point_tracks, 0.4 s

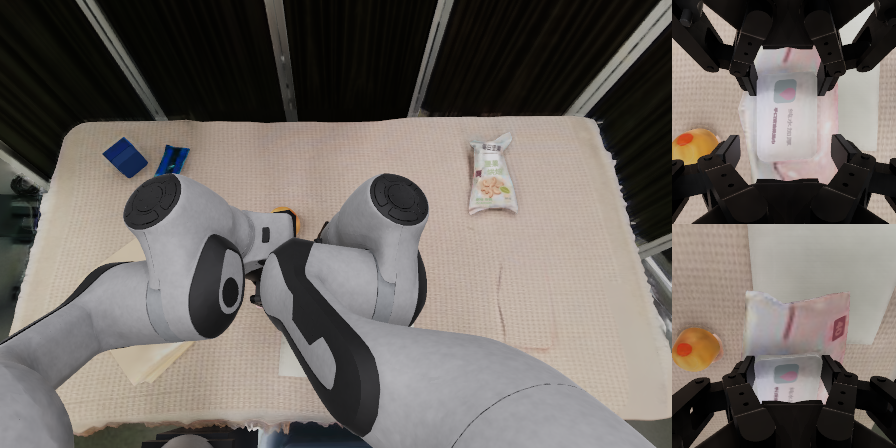R -30 90 719, -30 36 88, 2 93 -37, 56. L -91 84 704, 30 33 89, 3 93 -36, 77. Camera 873, 0 -37 -93
0: (340.2, 254.4, 0.614)
1: (319.4, 253.9, 0.734)
2: (319.6, 294.9, 0.705)
10: (251.0, 253.6, 0.597)
11: (284.1, 299.1, 0.686)
12: (285.0, 245.5, 0.721)

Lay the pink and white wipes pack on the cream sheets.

0: (341.0, 254.7, 0.612)
1: (320.1, 264.6, 0.725)
2: (320.4, 284.0, 0.712)
10: (250.3, 253.7, 0.597)
11: (283.3, 299.8, 0.686)
12: (284.5, 246.5, 0.722)
